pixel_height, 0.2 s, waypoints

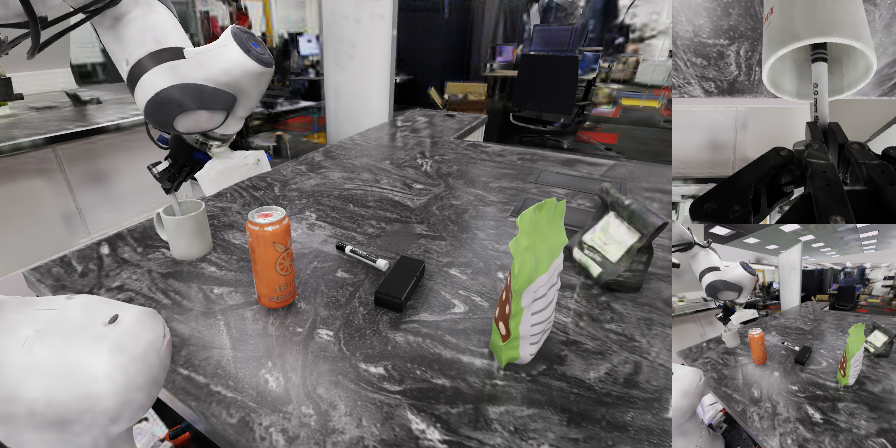R -318 257 659, -60 71 37, -54 -2 -84, 10. Camera 397, -1 47 88, 100 3 0

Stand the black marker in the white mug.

R175190130501502498490
